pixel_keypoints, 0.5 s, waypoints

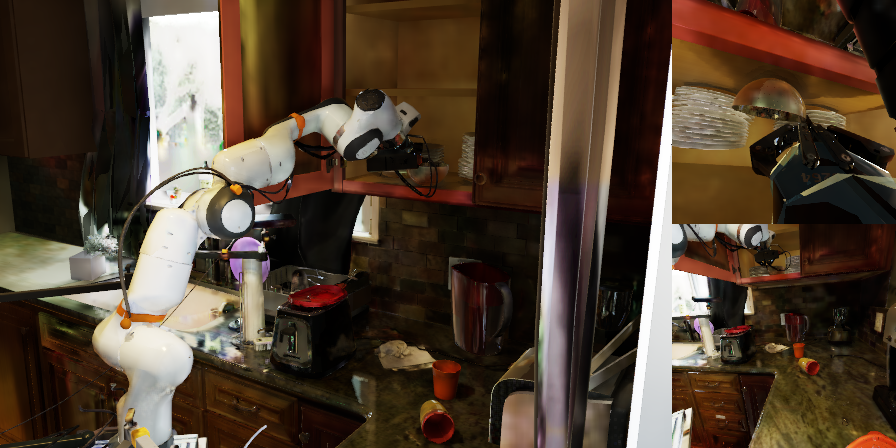R 201 -176 1770, 36 35 86, -93 4 37, 5. Camera 810, 0 -98 -22

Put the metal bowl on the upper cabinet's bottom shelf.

R559378500578407498563409502
